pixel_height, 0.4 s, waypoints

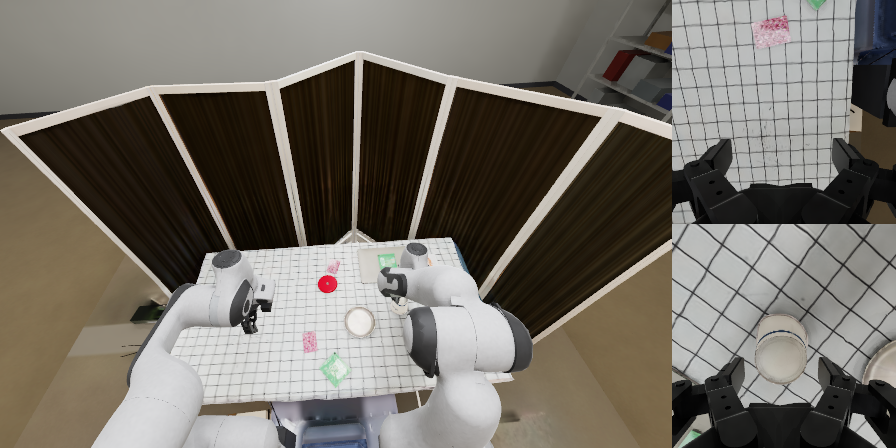R 250 1048 546, 0 100 0, -79 0 -62, 64. L -289 850 376, -2 100 -1, -1 -1 -100, 85. Camera 1158, -2 73 68, 100 3 0

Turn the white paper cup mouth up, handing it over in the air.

R402298091500500500501
